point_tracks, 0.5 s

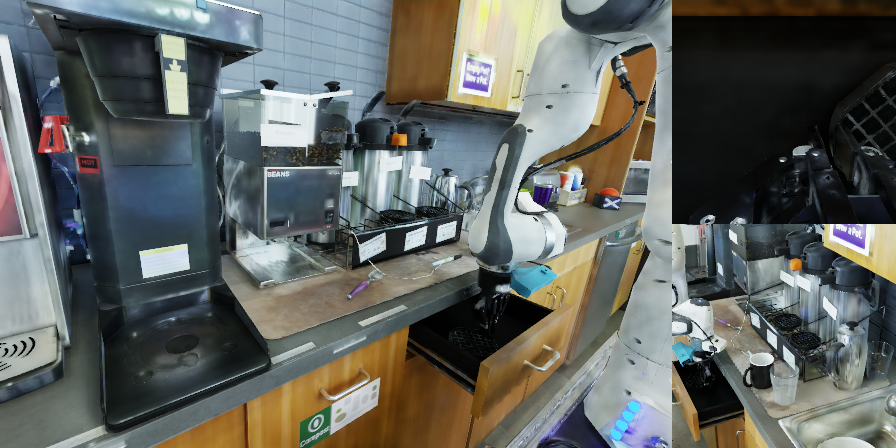R 373 260 798, 0 96 27, -80 16 -58, 17. Camera 504, 5 -96 -27
0: (493.8, 285.2, 0.766)
1: (491.2, 327.0, 0.809)
2: (483.1, 332.2, 0.788)

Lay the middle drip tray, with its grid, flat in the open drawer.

0: (508.5, 247.2, 0.744)
1: (499.9, 294.7, 0.778)
2: (492.2, 296.9, 0.755)
